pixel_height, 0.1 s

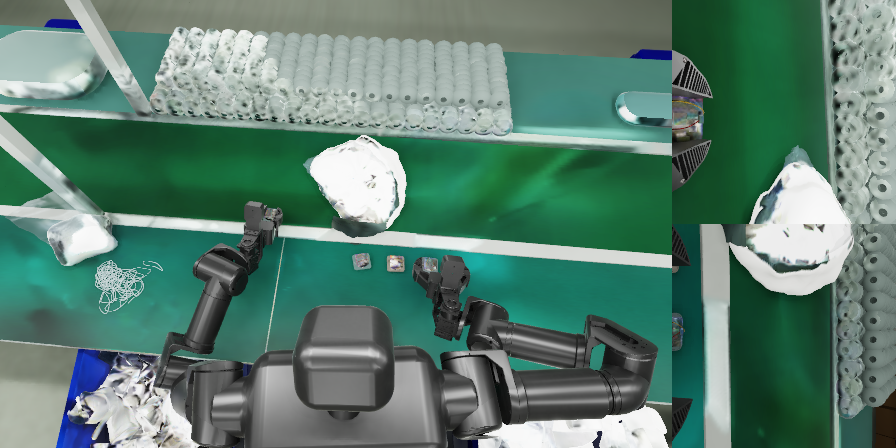R 274 1066 428, 10 53 84, 99 0 -11, 94. L -218 1134 622, 14 50 85, 98 2 -17, 35. Camera 1196, -1 89 45, 100 1 0

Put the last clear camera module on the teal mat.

R438259130500500500500 L291238045499530501465
